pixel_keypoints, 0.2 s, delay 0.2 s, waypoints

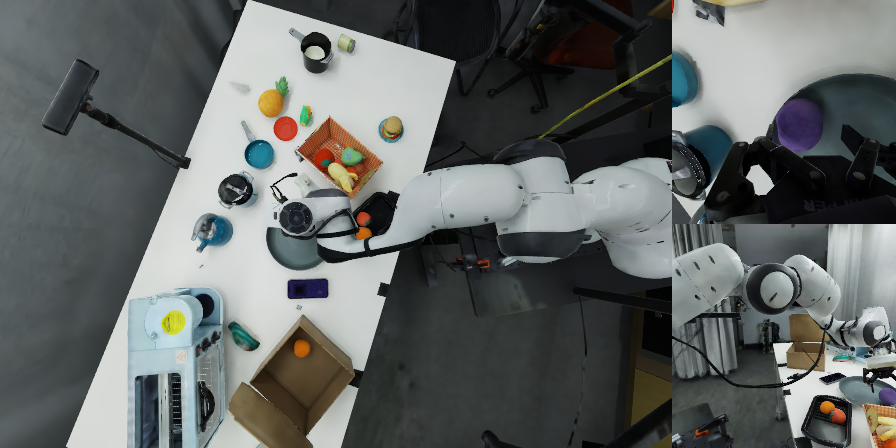R -134 -36 828, -15 -7 99, 70 69 15, 88. Camera 886, 0 -10 -99

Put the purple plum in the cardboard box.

R460485534451470530470498529
